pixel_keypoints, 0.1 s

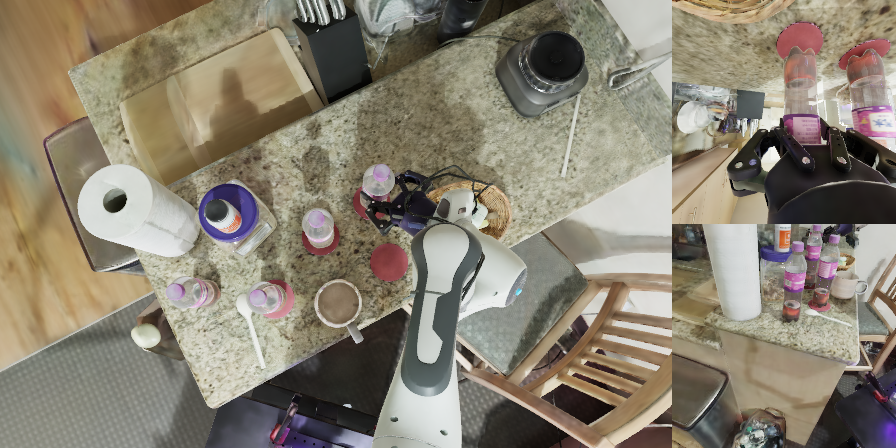R 80 -79 954, -60 -52 61, -72 68 -12, 59. Camera 1079, 0 -16 -99

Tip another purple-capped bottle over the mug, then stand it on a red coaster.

R581486500546431496533450501
